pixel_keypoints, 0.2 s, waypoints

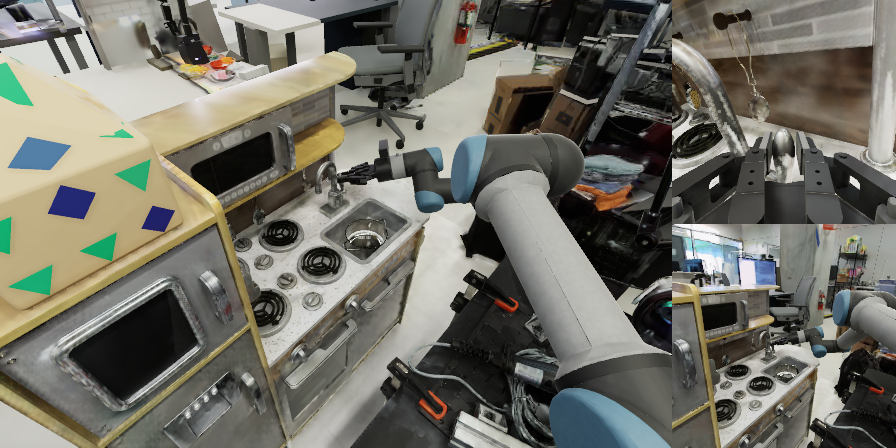R 22 -147 1107, -96 16 24, 13 -50 85, 22. Camera 737, 0 -73 -68

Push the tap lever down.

R541420508503434503506428513
